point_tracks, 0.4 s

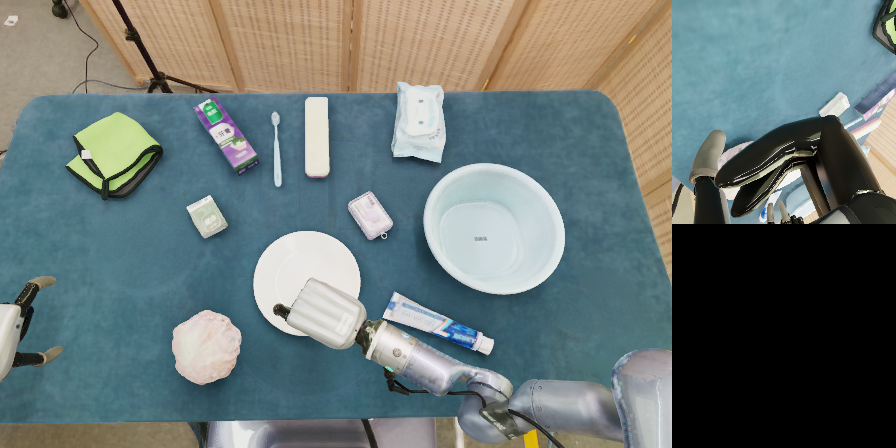R -58 158 711, -46 41 79, -84 -50 -22, 43, tips -18 93 121, -33 129 142, -31 82 86, -44 80 72, -56 85 58. L -446 143 656, 44 -12 89, 0 -99 -13, 100, tips 26 62 138, 36 149 138, 39 76 92, 48 77 72, 67 76 67. Camera 806, 1 -37 -93
0: (333.9, 298.1, 0.617)
1: (317.6, 325.8, 0.718)
2: (285.8, 309.0, 0.704)
3: (-0.018, 0.093, 0.121)
4: (-0.033, 0.129, 0.142)
5: (-0.031, 0.082, 0.086)
6: (-0.044, 0.080, 0.072)
7: (-0.056, 0.085, 0.058)
10: (-45.4, 344.4, 0.549)
11: (46.9, 278.2, 0.648)
12: (53.8, 352.1, 0.664)
13: (0.026, 0.062, 0.138)
14: (0.036, 0.149, 0.138)
15: (0.039, 0.076, 0.092)
16: (0.048, 0.077, 0.072)
17: (0.067, 0.076, 0.067)

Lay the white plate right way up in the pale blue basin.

0: (374.3, 296.6, 0.647)
1: (342.8, 322.8, 0.743)
2: (318.7, 304.3, 0.728)
3: (-0.018, 0.093, 0.120)
4: (-0.033, 0.127, 0.142)
